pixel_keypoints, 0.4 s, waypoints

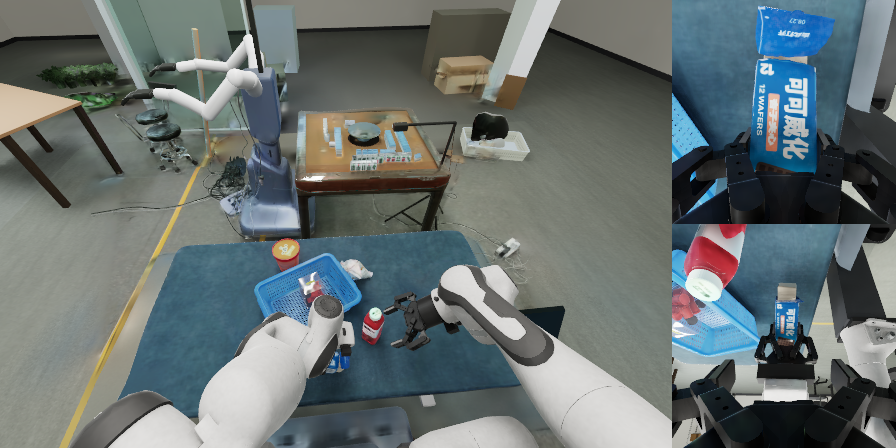R 152 290 805, -74 51 44, 9 73 -68, 85. L -57 425 907, -12 71 70, 10 71 -70, 50. Camera 1063, 0 -70 -72

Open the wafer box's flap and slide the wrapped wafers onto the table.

R591629503550628501558682500 L481674480476706496475692466
